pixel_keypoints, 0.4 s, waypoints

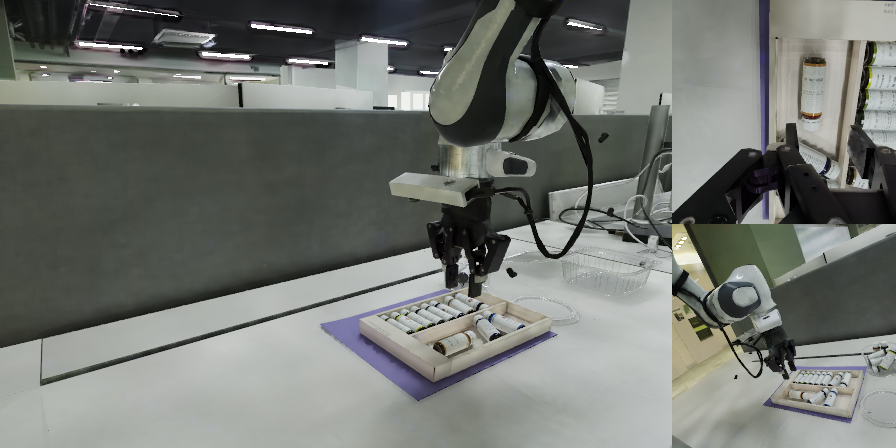R 197 95 642, 2 98 21, -53 -17 83, 37. Camera 350, -1 -98 -22

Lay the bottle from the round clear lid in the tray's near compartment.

R628478504640600501610583507
